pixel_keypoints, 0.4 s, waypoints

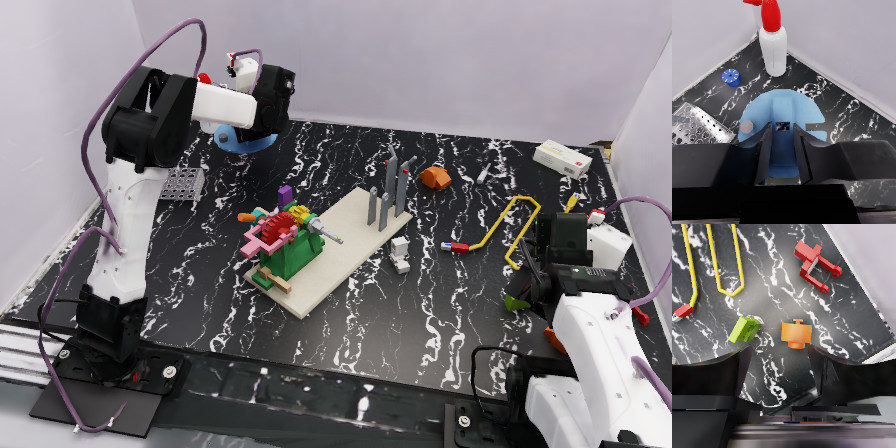R 345 133 787, 49 12 86, 72 50 -48, 88. L -200 -213 1116, -49 -26 83, 85 -36 38, 32. Camera 716, 0 -72 -69

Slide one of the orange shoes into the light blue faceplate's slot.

R709656508690625508757691497 L430365500414354495406358506
